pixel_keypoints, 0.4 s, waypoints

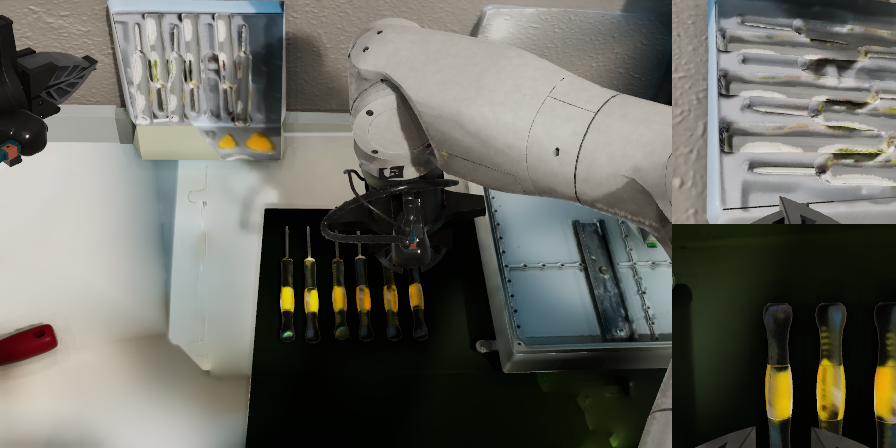R 78 35 952, 12 61 78, -99 10 7, 21. L -247 -155 892, 61 -42 67, -15 77 62, 0. Camera 922, 9 -50 -86

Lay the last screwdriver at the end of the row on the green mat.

R568434496592542497557548497 L142333498245289500244256497
